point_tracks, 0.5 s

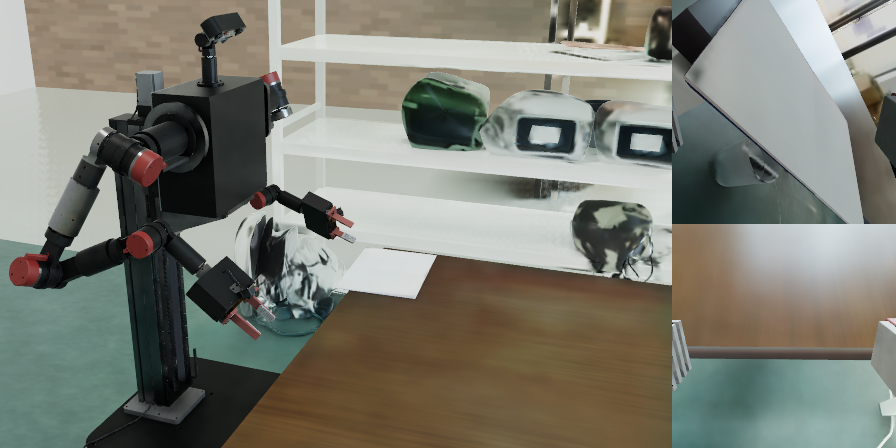R -158 213 1597, 74 67 -1, -32 34 -89, 70. L 42 23 2253, 82 42 -40, -9 -59 -80, 70. Camera 849, 0 -94 -34
0: (219.8, 286.4, 1.599)
1: (270.0, 315.0, 1.637)
2: (252.8, 334.4, 1.558)
10: (317.6, 215.1, 2.301)
11: (348.7, 222.6, 2.217)
12: (351.0, 240.2, 2.289)

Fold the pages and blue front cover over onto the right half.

0: (220.4, 286.4, 1.600)
1: (270.5, 315.0, 1.639)
2: (253.3, 334.4, 1.560)
10: (315.8, 230.5, 2.296)
11: (351.3, 233.0, 2.233)
12: (351.7, 248.9, 2.274)
